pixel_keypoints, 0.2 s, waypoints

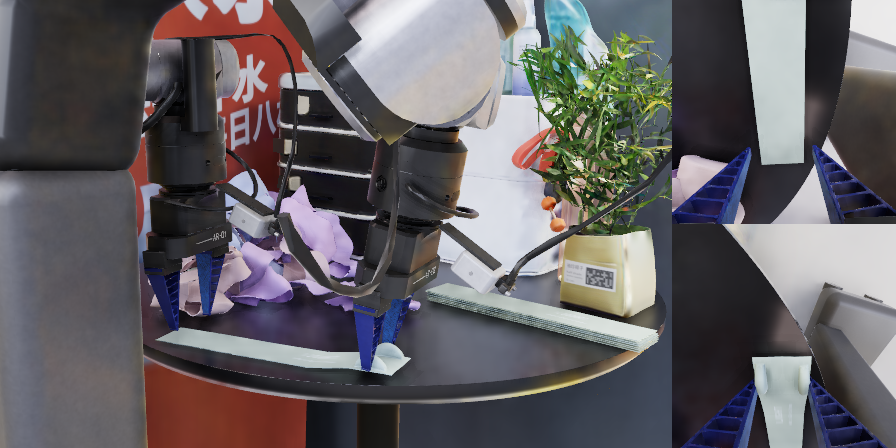R 45 136 871, -10 96 25, -45 18 -87, 48. L -167 105 970, 5 98 17, -44 17 -88, 62. Camera 329, 0 -98 -20

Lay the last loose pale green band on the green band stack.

R556531500553682494532708507 L348501503334668501377636505
